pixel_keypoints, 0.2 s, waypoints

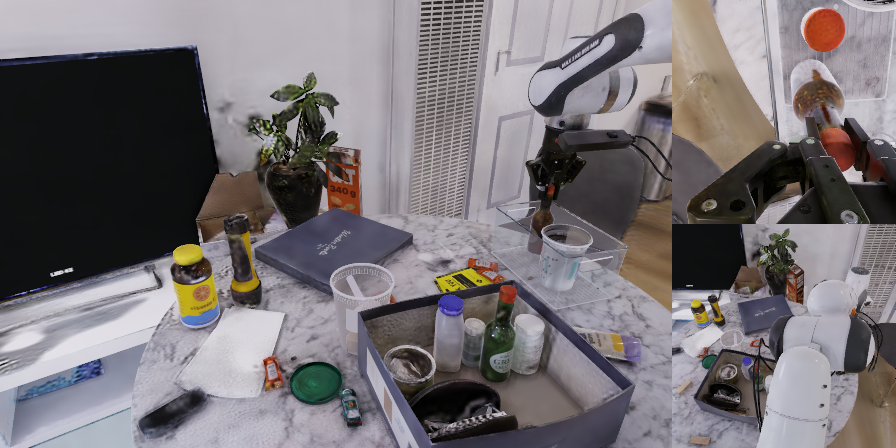R 497 -69 1061, 2 86 51, -99 10 -12, 25. Camera 596, -3 -89 -45

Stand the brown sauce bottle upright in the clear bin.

R719385512722453515694457512
